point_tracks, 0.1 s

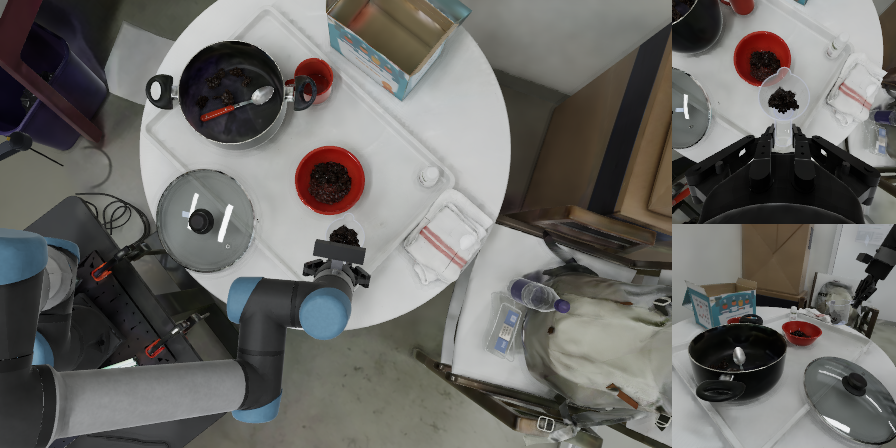R 7 84 1077, 8 -19 98, 98 18 -5, 23. Camera 1260, 0 -9 -100
0: (334.4, 282.5, 0.959)
1: (329.1, 263.0, 1.078)
2: (349.6, 266.9, 1.076)

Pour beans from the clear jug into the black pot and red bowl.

0: (333.0, 309.0, 1.004)
1: (335.6, 278.2, 1.114)
2: (344.7, 280.7, 1.114)
